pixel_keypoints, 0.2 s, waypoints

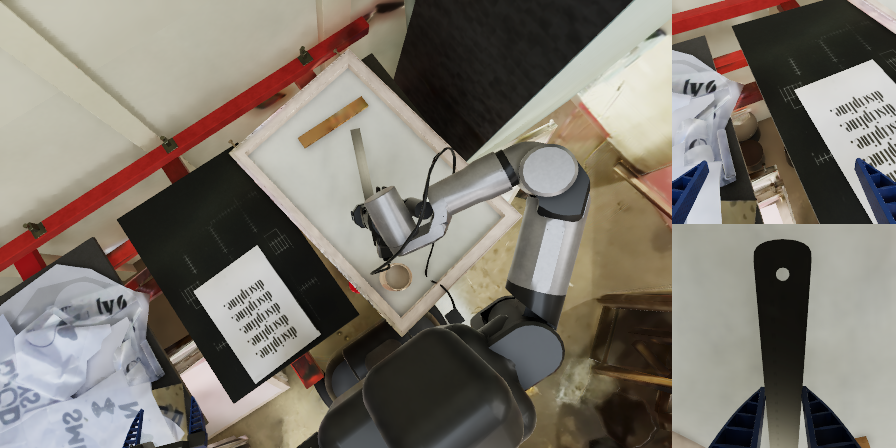R 93 -41 1015, -5 -11 99, -98 20 -3, 26. L -347 384 813, -19 -69 69, 97 -22 5, 102. Camera 1088, 0 -16 -99

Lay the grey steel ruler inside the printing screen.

R568470516562465513555466515
